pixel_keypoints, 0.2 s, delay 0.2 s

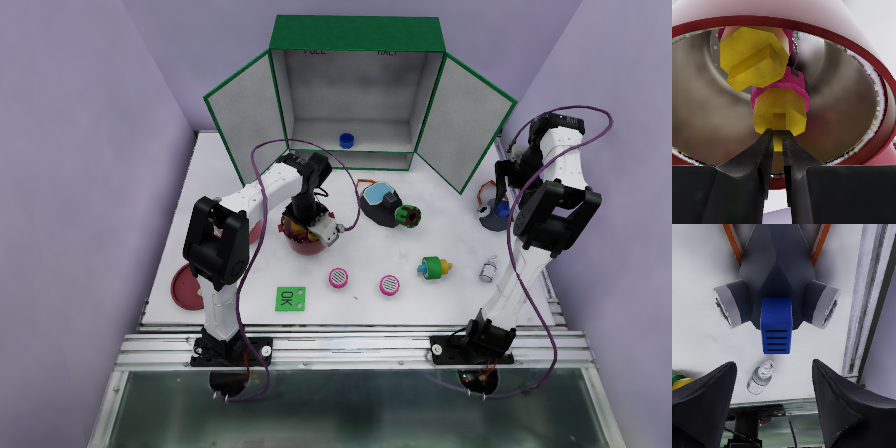R 496 -63 886, 1 50 87, 99 14 -9, 61. L -107 -7 889, 1 53 85, -64 66 -40, 9. Camera 850, 0 -49 -87

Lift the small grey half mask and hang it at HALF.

R690439529656474525681479526 L457463506461501510466494505
